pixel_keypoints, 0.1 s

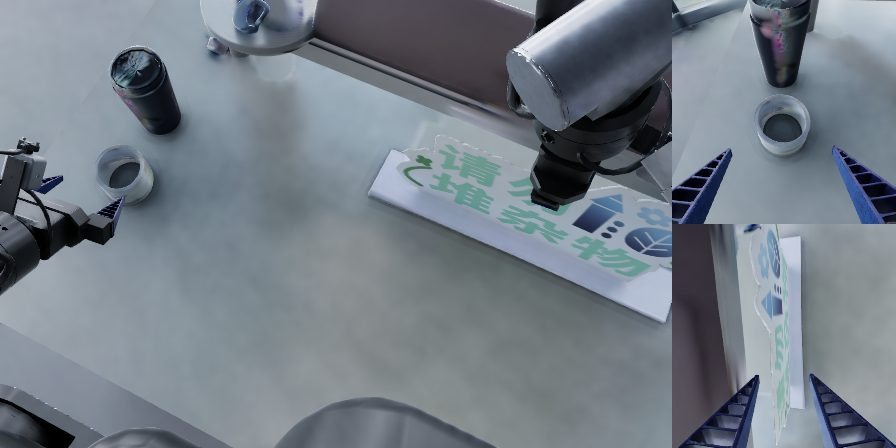R 257 -53 651, 31 27 91, -44 89 -11, 52. L -366 -51 849, 27 -51 81, 94 31 -12, 102. Camera 875, 0 -35 -94

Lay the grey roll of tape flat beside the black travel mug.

R727364456736381462710468467 L198512500292467500218430500
